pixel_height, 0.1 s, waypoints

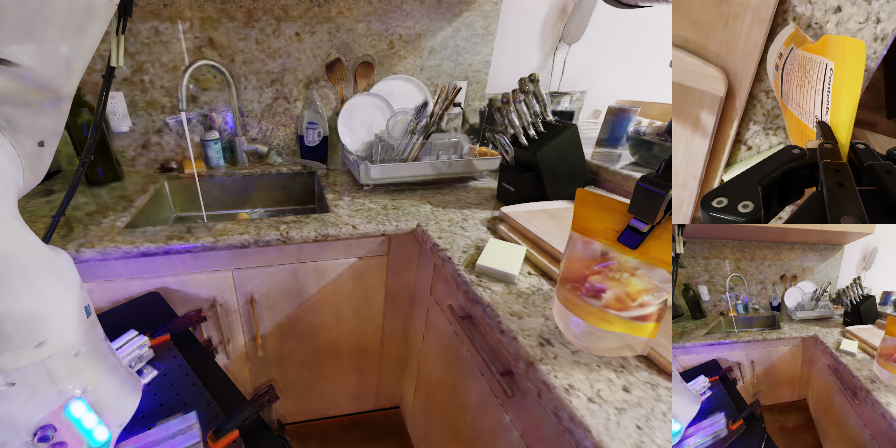R 356 200 347, -14 98 11, -88 -7 -47, 6. Camera 370, 0 46 89, 100 1 0

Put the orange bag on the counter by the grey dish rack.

R635238169499500501495
